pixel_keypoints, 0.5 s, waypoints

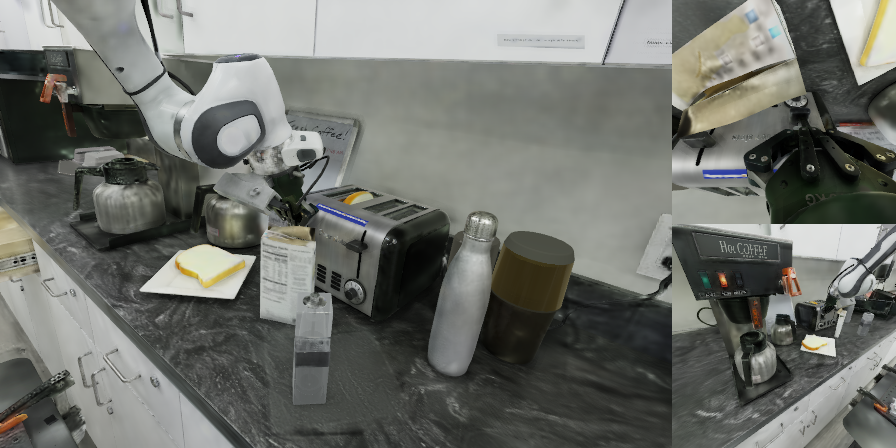R -73 18 714, 19 75 63, -76 -30 58, 0. Camera 407, 8 -93 -36

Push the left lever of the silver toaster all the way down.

R446464510467536505459530510
